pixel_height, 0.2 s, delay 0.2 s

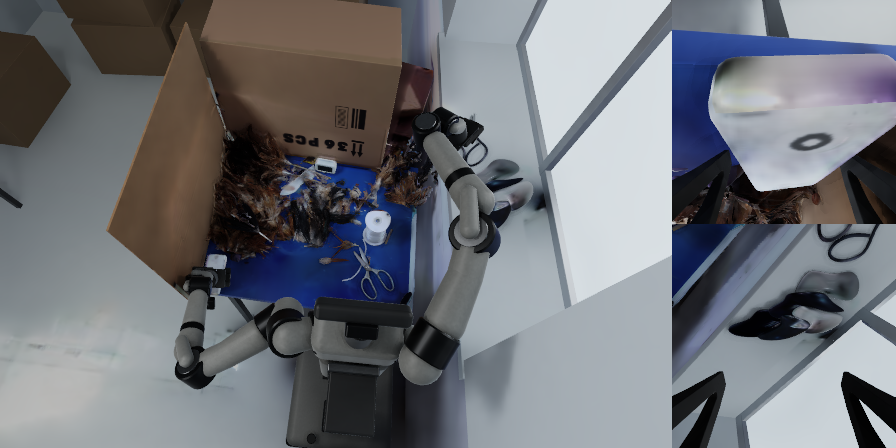R 357 872 683, 38 92 9, 67 -35 65, 89. L -431 1366 504, -12 86 50, -99 -13 -1, 83. Camera 1392, 1 89 46, 100 -1 0

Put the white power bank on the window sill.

R459153520500500500500 L218275021501508487460
